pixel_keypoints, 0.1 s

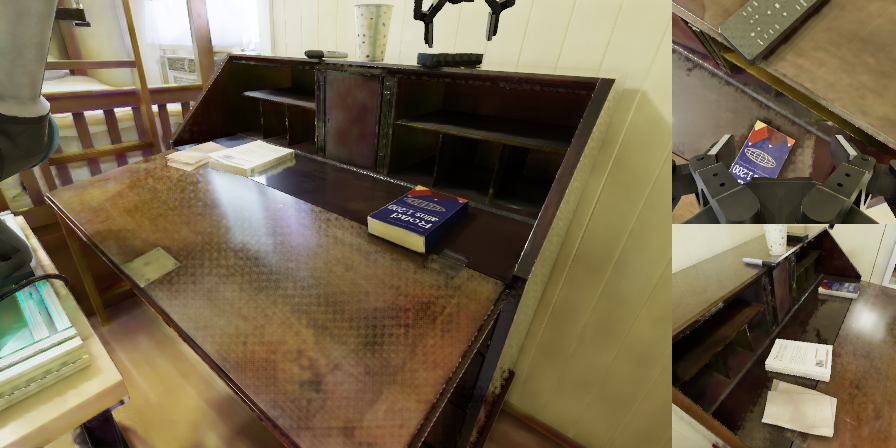R 203 -304 559, 16 71 69, 98 -1 -21, 84. Camera 294, 2 -88 -47

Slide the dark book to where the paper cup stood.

R639152511597288481662272517
